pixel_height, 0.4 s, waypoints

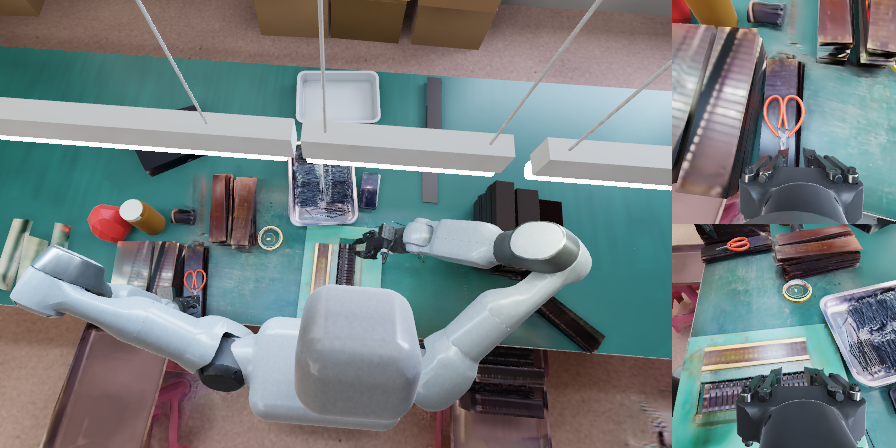R 67 1209 326, -56 82 10, 18 0 98, 33. L -476 1286 175, -5 94 34, 99 0 14, 21. Camera 1386, 1 95 32, 100 -1 0

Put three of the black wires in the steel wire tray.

R358247169500507500501 L196297103500500500501
